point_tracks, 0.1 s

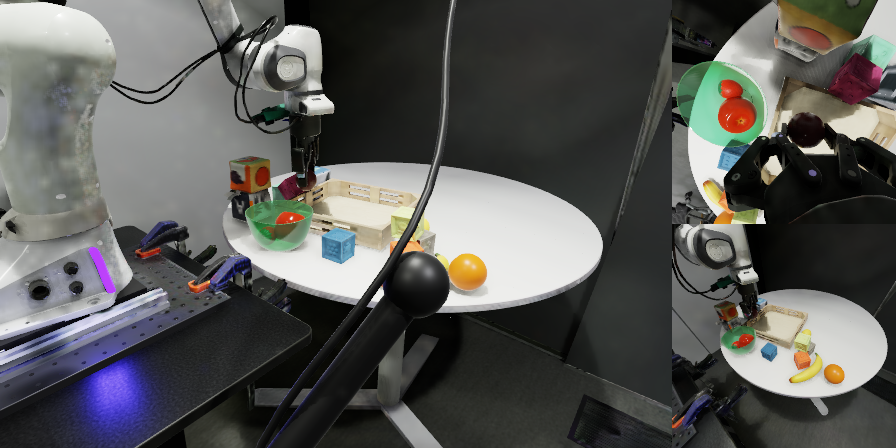R -73 -110 1074, 0 91 41, 25 -40 88, 54. Camera 437, 0 -92 -39
0: (305.1, 131.4, 1.024)
1: (301.9, 184.4, 1.041)
2: (311.2, 175.3, 1.106)

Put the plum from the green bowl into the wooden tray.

0: (314.1, 146.3, 1.063)
1: (313.2, 194.8, 1.094)
2: (316.6, 190.7, 1.124)
